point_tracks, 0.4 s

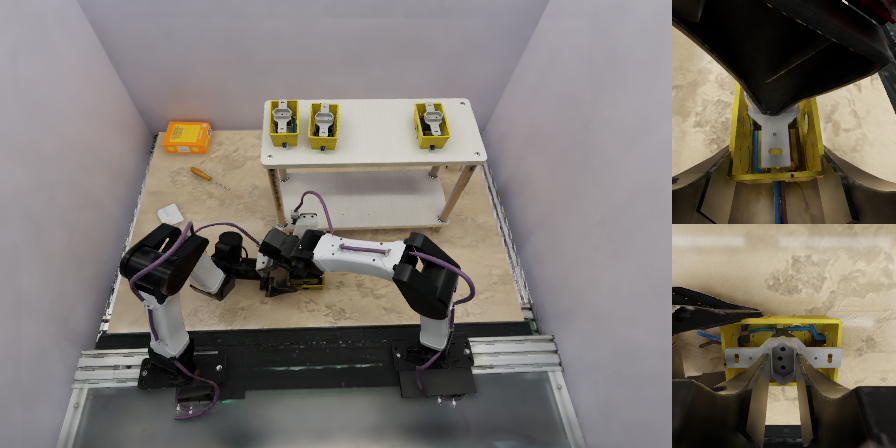R -80 119 979, -5 1 100, 100 -1 5, 22. L -113 146 1012, 98 11 18, 0 86 -51, 60. Camera 983, 3 -50 -87
0: (303.7, 275.2, 0.859)
1: (297.4, 269.5, 0.978)
2: (313.6, 269.2, 0.980)
10: (249.3, 274.2, 0.991)
11: (293.5, 291.8, 0.992)
12: (295.1, 264.4, 1.033)

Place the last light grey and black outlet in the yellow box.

0: (303.6, 275.3, 0.861)
1: (300.9, 270.7, 0.980)
2: (308.5, 270.6, 0.981)
10: (249.3, 274.3, 0.991)
11: (293.9, 284.6, 1.002)
12: (294.6, 271.1, 1.023)
